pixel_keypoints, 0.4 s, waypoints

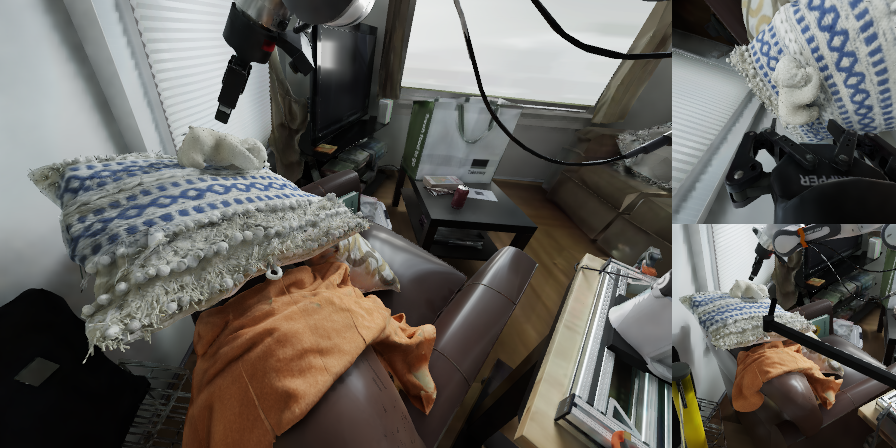R -211 -216 491, -55 60 59, 11 74 -66, 89. Camera 716, 7 -81 -58

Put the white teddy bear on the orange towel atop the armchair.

R394320643377368608377417648
